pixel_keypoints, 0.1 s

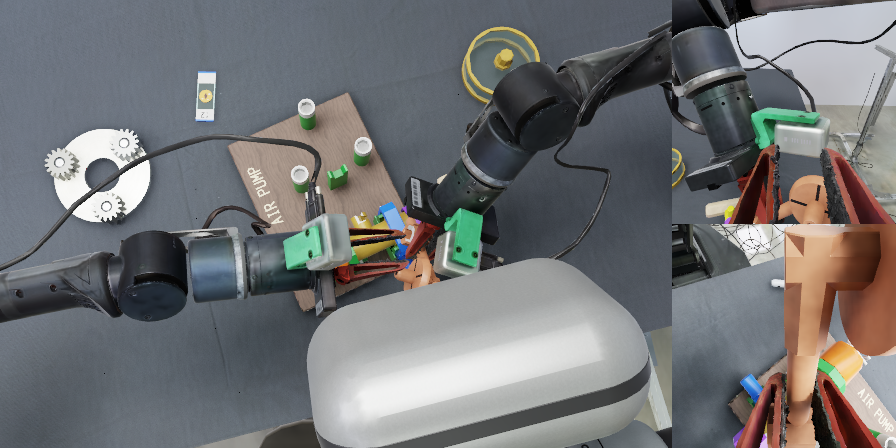R 98 28 854, -40 63 67, -91 -30 -28, 11. L 57 27 727, 98 -9 17, 13 97 -23, 21. Camera 1037, 0 -17 -98

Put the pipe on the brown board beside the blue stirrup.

R639433500592539498576532502 L436556499559575503553507502
